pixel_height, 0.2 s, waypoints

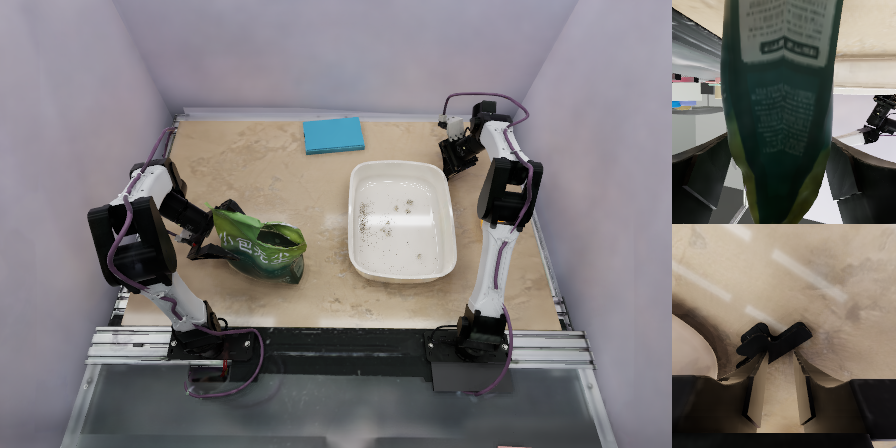R 350 904 690, -30 91 30, 87 13 48, 28. L -218 774 389, 71 67 -22, 26 5 96, 88. Camera 929, 0 87 49, 100 0 0

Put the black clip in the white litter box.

R452163049498545498508 L241241155500500500501
